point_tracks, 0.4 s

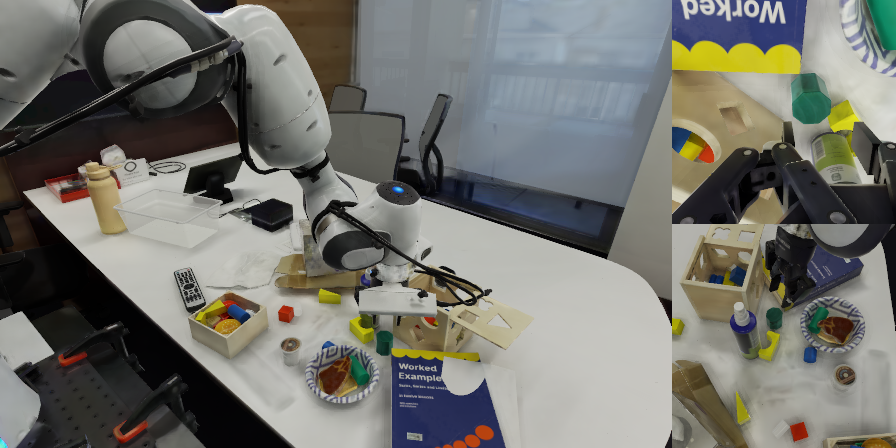R 109 206 851, 3 76 65, -100 -3 8, 47. Camera 669, -1 -90 -44
0: (389.4, 282.5, 0.773)
1: (401.9, 319.9, 0.849)
2: (370.8, 318.5, 0.854)

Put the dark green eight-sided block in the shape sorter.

0: (389.3, 288.3, 0.778)
1: (401.8, 324.4, 0.855)
2: (370.7, 323.4, 0.859)
